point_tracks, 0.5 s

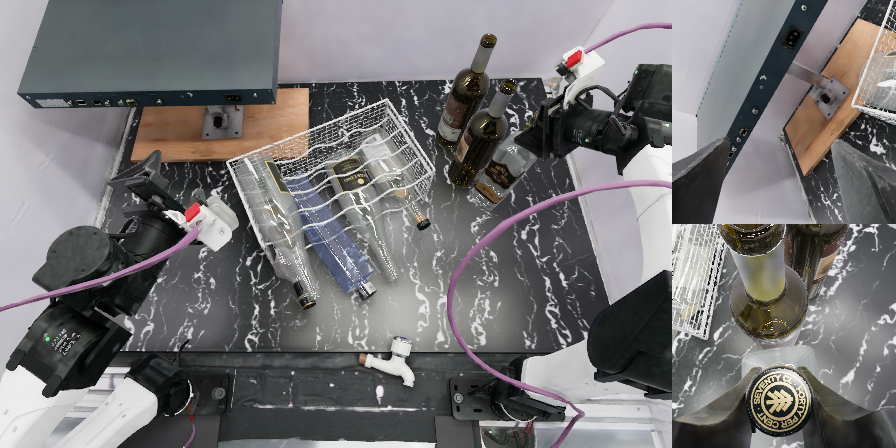R 344 -164 687, -47 -41 78, 83 -52 23, 28. L -222 -65 544, 31 -82 47, 51 57 65, 77. Camera 789, -2 -42 -91
0: (594.8, 149.7, 0.593)
1: (518.4, 138.7, 0.682)
2: (537.5, 126.3, 0.693)
10: (131.5, 250.2, 0.487)
11: (204.4, 198.8, 0.575)
12: (151.3, 154.5, 0.512)

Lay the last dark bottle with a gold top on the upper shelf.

0: (606.1, 138.1, 0.567)
1: (530.6, 122.6, 0.656)
2: (538.8, 117.1, 0.660)
10: (131.5, 250.3, 0.487)
11: (204.4, 198.7, 0.575)
12: (151.3, 154.5, 0.512)
